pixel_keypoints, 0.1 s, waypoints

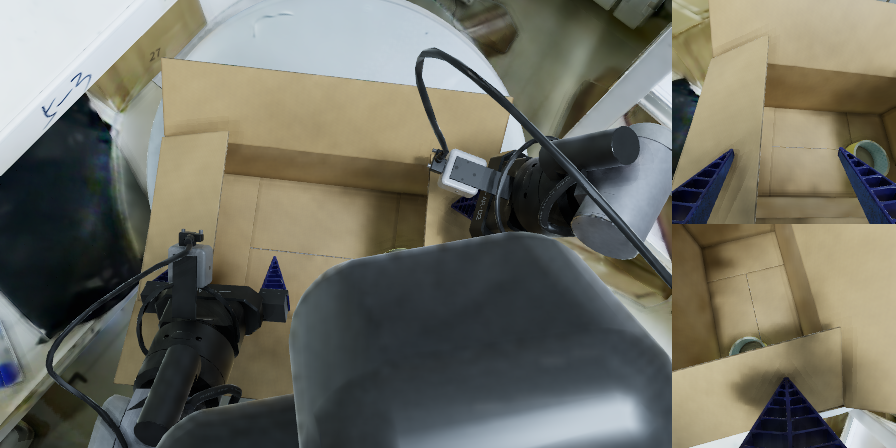R 153 -23 999, -50 3 86, 31 -93 21, 0. L -128 44 972, 14 -61 78, 99 5 -14, 103. Camera 1196, 0 -19 -98

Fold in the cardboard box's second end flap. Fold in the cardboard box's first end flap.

R681466507612484506617462506 L377658508450557507353549506
